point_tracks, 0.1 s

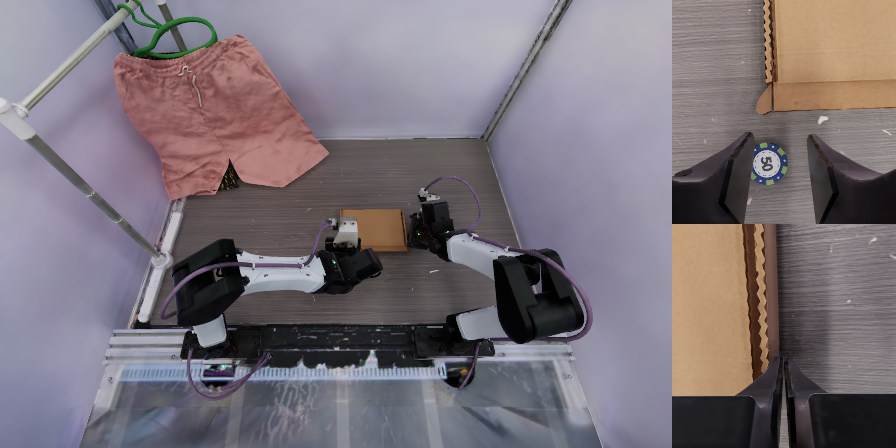R 227 45 926, -14 -14 98, 98 12 15, 0. L 21 91 859, 4 -38 92, 100 2 -4, 40. Camera 855, -1 -49 -87
0: (425.9, 246.8, 0.808)
1: (406.1, 238.3, 0.924)
2: (412.2, 239.0, 0.928)
10: (342.3, 278.8, 0.748)
11: (353.8, 255.9, 0.858)
12: (332.9, 255.5, 0.860)

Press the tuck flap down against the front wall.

0: (425.9, 246.8, 0.808)
1: (406.1, 238.2, 0.924)
2: (412.2, 238.9, 0.928)
10: (339.6, 281.6, 0.754)
11: (349.8, 257.9, 0.864)
12: (329.1, 257.6, 0.864)
